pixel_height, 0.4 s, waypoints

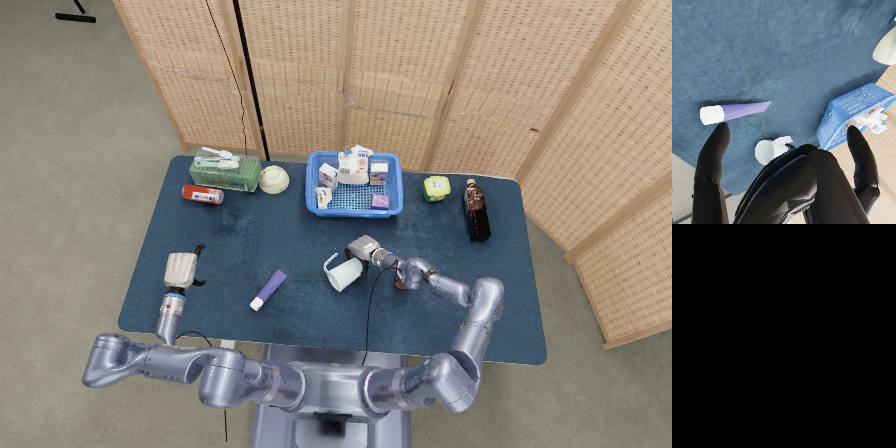R 93 1310 530, -38 81 -44, -60 14 79, 63, tips -34 89 122, -50 138 136, -46 76 90, -56 72 72, -63 75 51. L -394 1183 476, 56 73 38, 0 -46 89, 96, tips 30 74 132, 43 155 135, 39 78 82, 46 79 64, 56 80 46. Camera 1359, 2 88 47, 100 -2 0

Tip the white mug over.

R356267044500500500456t500500500i500500500 L203266176500500500499
